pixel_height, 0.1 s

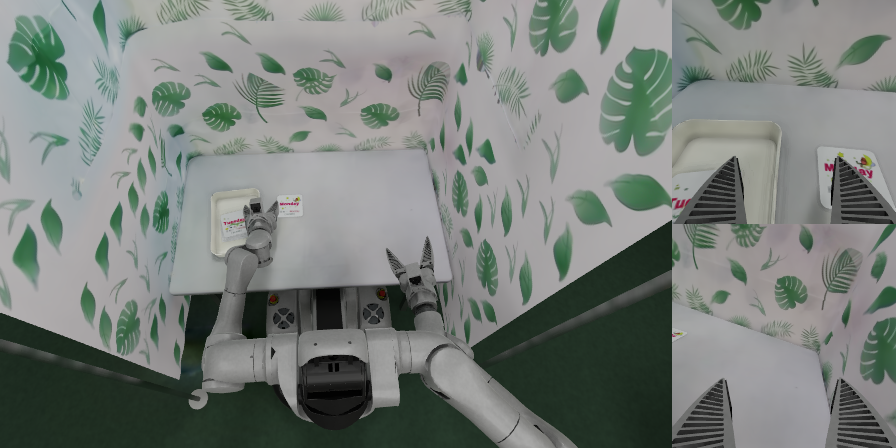R 232 1146 528, -6 33 94, 94 -31 17, 119. L -267 1272 746, -14 59 79, 98 0 17, 103. Camera 1351, 0 88 47, 100 -1 0

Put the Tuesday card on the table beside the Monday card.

L246216073499493500506
